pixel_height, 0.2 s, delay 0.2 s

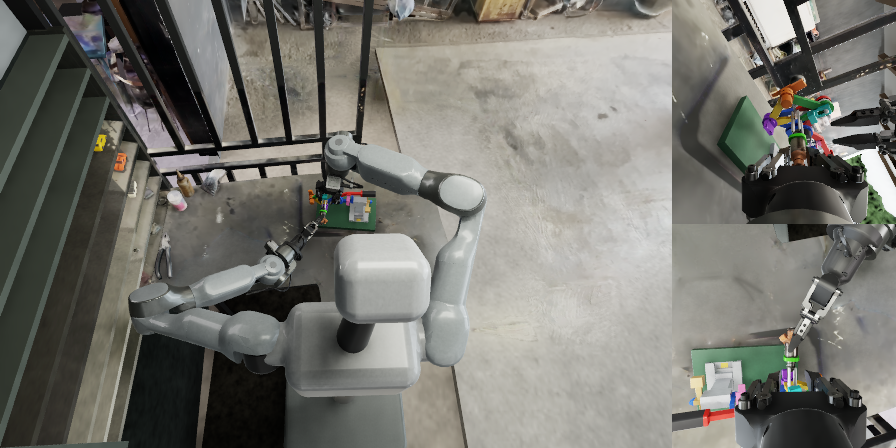R -38 1096 705, -15 98 8, -98 -16 7, 36. L -54 1156 678, 54 19 82, 37 -93 -2, 24. Camera 1283, 0 87 49, 100 0 0

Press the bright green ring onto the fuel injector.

R326202187500500500499 L321220128500500500476
